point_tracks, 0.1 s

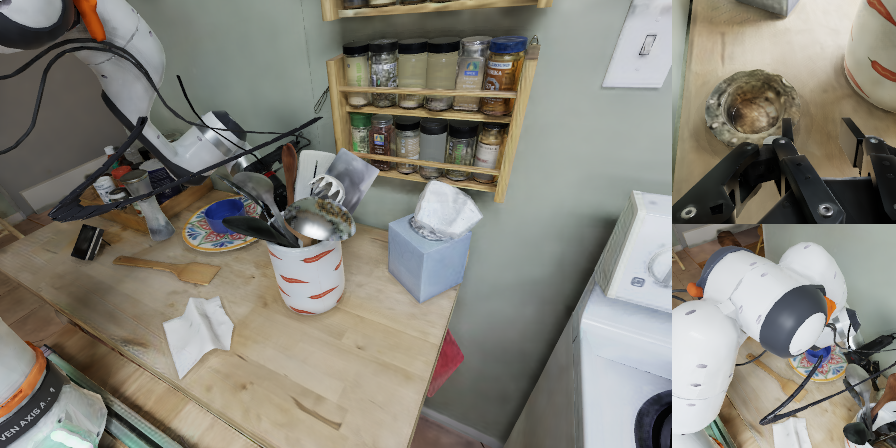R -77 4 804, 70 72 -4, -58 53 -62, 41. Camera 530, -9 -80 -59
0: (270.8, 190.8, 0.808)
1: (312.4, 219.1, 0.823)
2: (296.5, 232.4, 0.785)

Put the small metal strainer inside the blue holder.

0: (273.7, 185.2, 0.814)
1: (315.5, 212.6, 0.825)
2: (299.5, 225.9, 0.788)
